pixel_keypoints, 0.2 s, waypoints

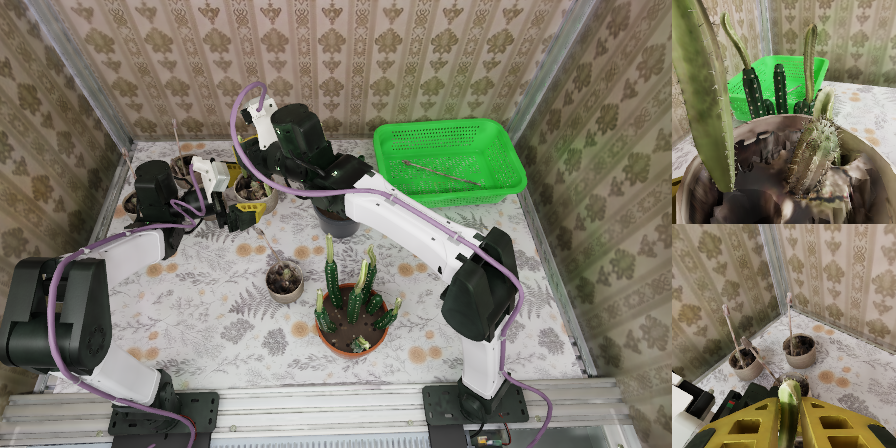R -171 -144 697, -75 -33 57, 65 -51 56, 10. L -167 -69 771, 92 -26 30, 39 79 -48, 83. Camera 840, 2 -54 -84

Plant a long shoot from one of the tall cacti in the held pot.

R452409500404390501414383497 L360471500426476504413426497
